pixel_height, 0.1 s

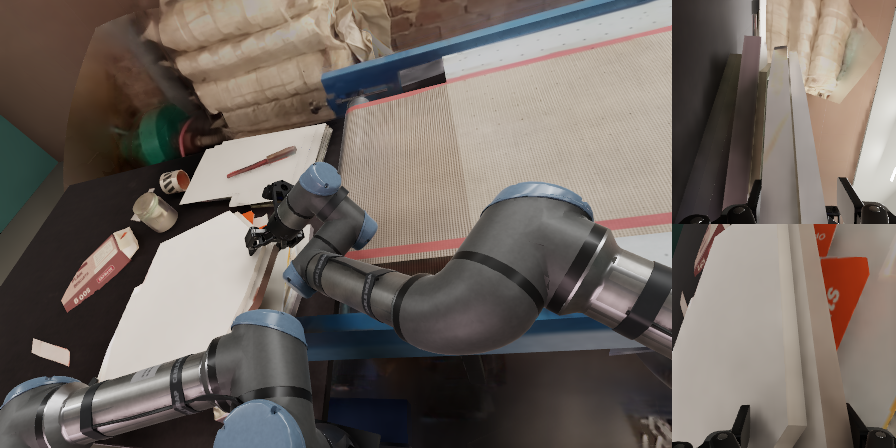R -466 711 587, -79 62 2, 59 73 35, 65. L -939 782 328, 46 -4 89, -8 -100 0, 54. Camera 899, -27 73 63, 94 35 0

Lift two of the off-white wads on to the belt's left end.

R262250193496500499461 L102385119496501489486
